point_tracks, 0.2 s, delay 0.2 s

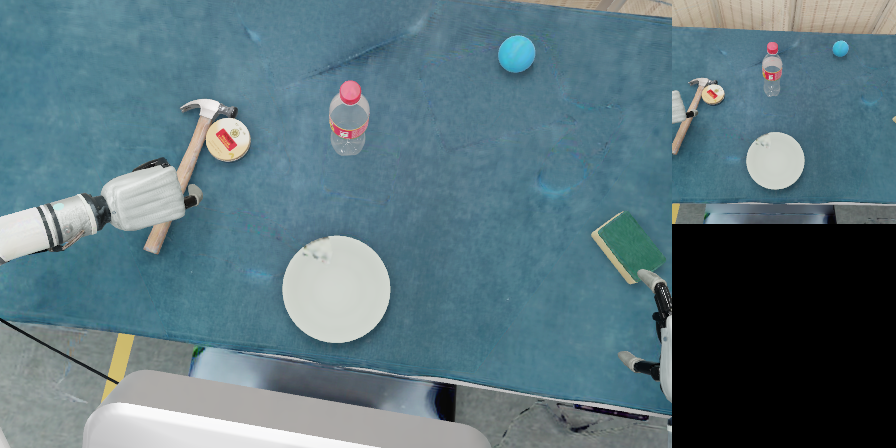R 401 124 857, -53 -31 79, 4 -94 -33, 105, tips -42 64 139, -52 162 136, -39 79 76, -54 83 61, -64 75 55. L -271 -52 1012, -2 -17 99, 100 -8 1, 73, tips -2 73 143, 12 138 150, 18 84 88, 28 75 78, 50 74 68. Camera 1107, 0 -19 -98
0: (726.7, 359.0, 0.762)
1: (626.9, 357.4, 0.878)
2: (645.5, 273.8, 0.836)
3: (-0.042, 0.064, 0.139)
4: (-0.052, 0.162, 0.136)
5: (-0.039, 0.079, 0.076)
6: (-0.054, 0.083, 0.061)
7: (-0.064, 0.075, 0.055)
10: (143.7, 200.8, 0.894)
11: (193.7, 188.4, 1.012)
12: (134.9, 193.3, 1.011)
13: (-0.002, 0.073, 0.143)
14: (0.012, 0.138, 0.150)
15: (0.018, 0.084, 0.088)
16: (0.028, 0.075, 0.078)
17: (0.050, 0.074, 0.068)

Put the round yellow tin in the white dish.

10: (177.7, 151.5, 0.916)
11: (223.7, 142.0, 1.039)
12: (159.4, 180.4, 1.032)
13: (-0.001, 0.063, 0.148)
14: (0.011, 0.148, 0.150)
